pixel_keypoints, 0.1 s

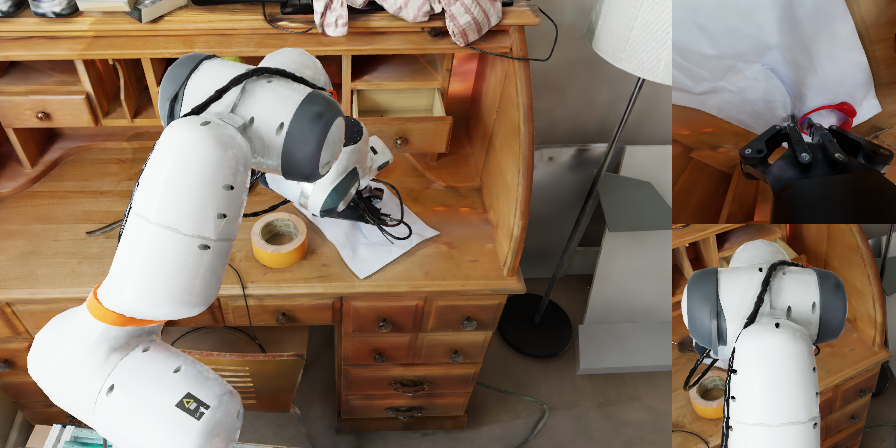R 43 -45 1321, 9 34 94, -97 -17 15, 19. Camera 957, 0 -68 -73

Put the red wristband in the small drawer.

R516439500525471500511468499
